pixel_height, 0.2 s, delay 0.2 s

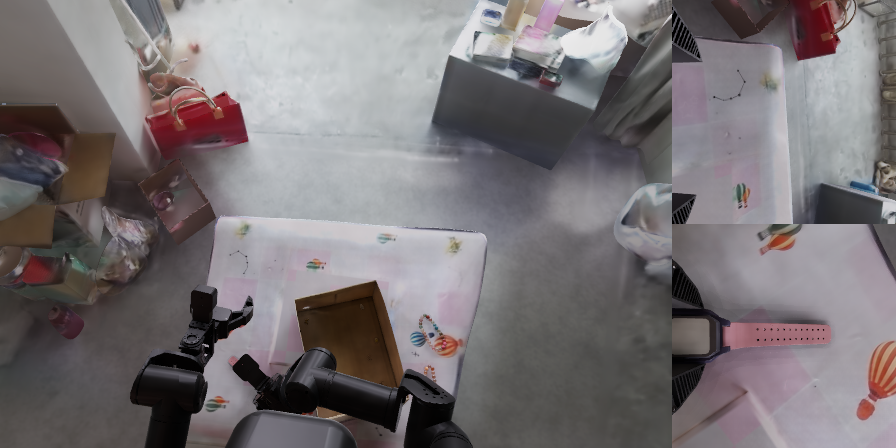R -159 1357 202, -26 94 22, 64 0 77, 42. L -243 1197 413, 19 58 79, 98 -2 -22, 94. Camera 1401, 1 89 45, 100 -1 0

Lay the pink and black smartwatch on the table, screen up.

R271395018499499499458
